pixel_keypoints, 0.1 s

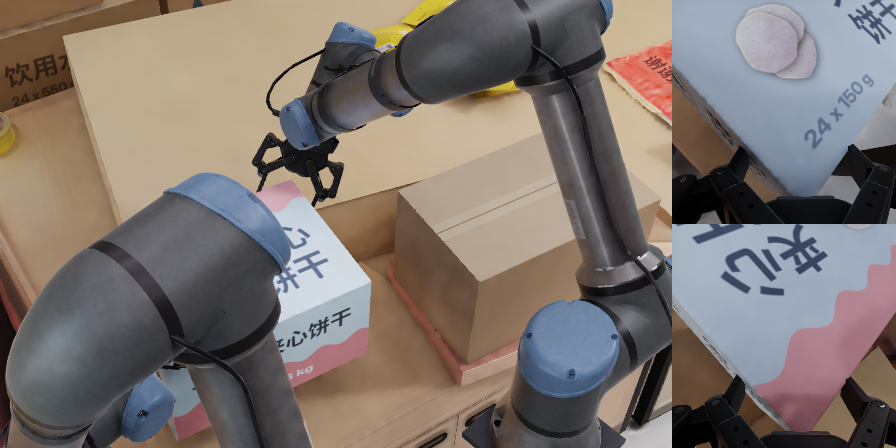R -90 -33 1704, -39 88 27, -92 -39 -5, 88. L -232 200 1475, 35 20 92, 93 0 -36, 88. Camera 1311, 0 -70 -71

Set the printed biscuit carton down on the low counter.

R466388502466500501412465501 L298701505373711504309705504
